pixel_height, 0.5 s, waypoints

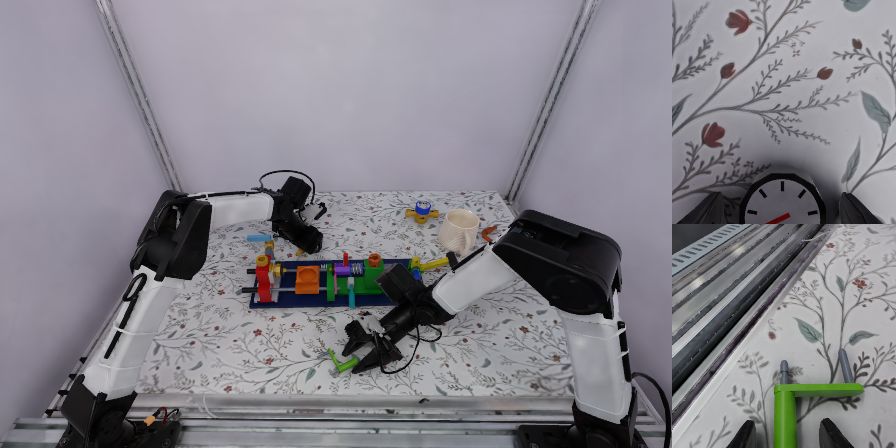R 24 646 328, -78 48 -40, -46 0 89, 36. L -90 645 683, 29 88 37, 78 1 -62, 68. Camera 660, -1 64 77, 100 2 0

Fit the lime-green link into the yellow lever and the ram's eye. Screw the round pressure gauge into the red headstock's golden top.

R353361013500500500464 L309243015500500500460
